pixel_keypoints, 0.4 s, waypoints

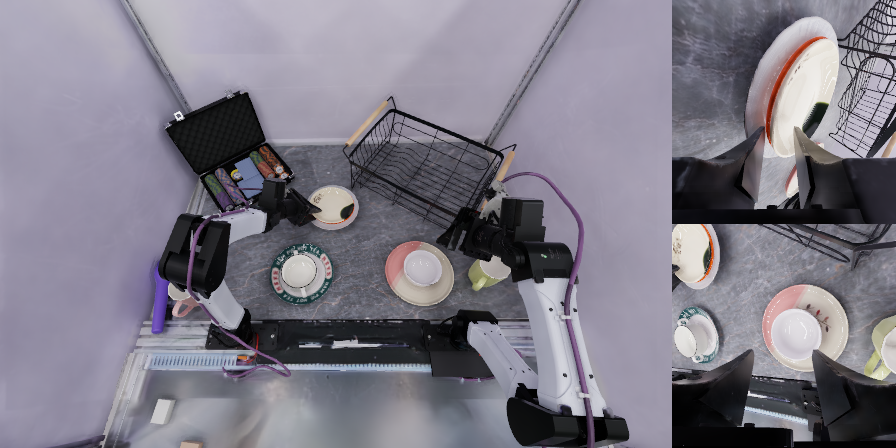R 291 45 700, -20 -18 96, 93 28 25, 64. L -71 -38 932, 51 -15 85, 55 -70 -46, 29. Camera 851, -3 -49 -87

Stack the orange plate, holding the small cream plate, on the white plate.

R650547500601520499630534501 L450490481474480495467493486
